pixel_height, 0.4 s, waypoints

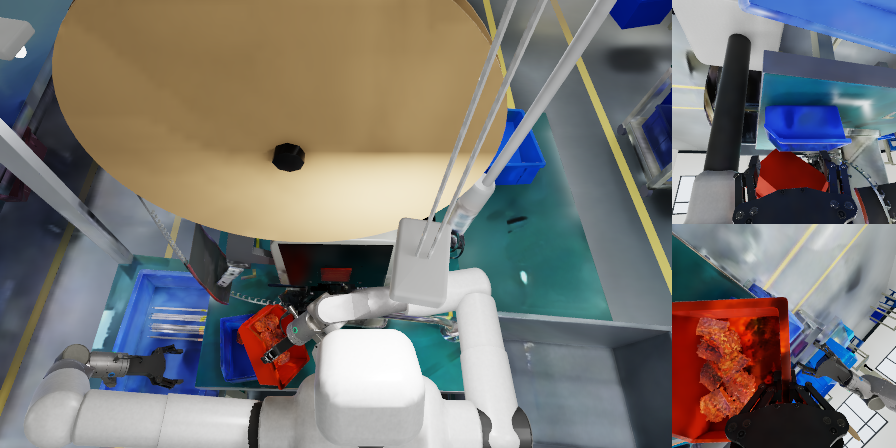R -189 1081 204, -62 75 -22, -48 -59 -65, 7. L -436 1165 198, 69 72 10, -20 6 98, 72. Camera 1550, -1 88 47, 100 1 0

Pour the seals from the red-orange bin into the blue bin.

R286367459526458501493 L179367385500500500501
